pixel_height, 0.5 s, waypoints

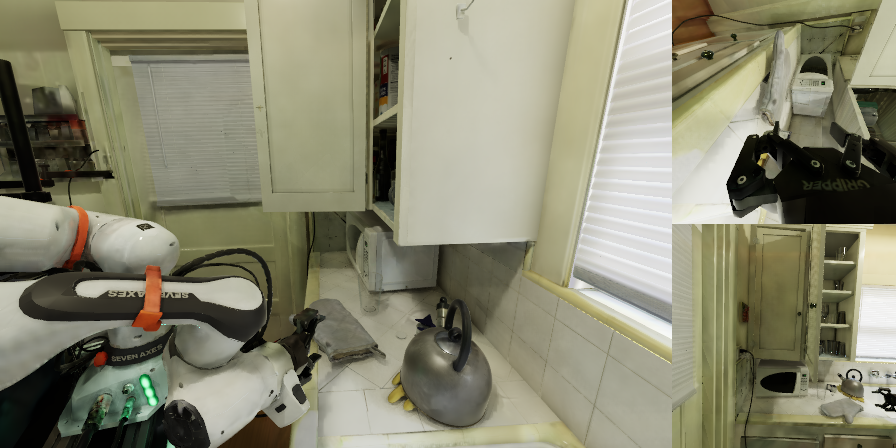R -44 410 555, 42 27 86, 12 -96 25, 88. Camera 546, 0 24 97, 100 2 0

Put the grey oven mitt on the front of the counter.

R321334142502500499501
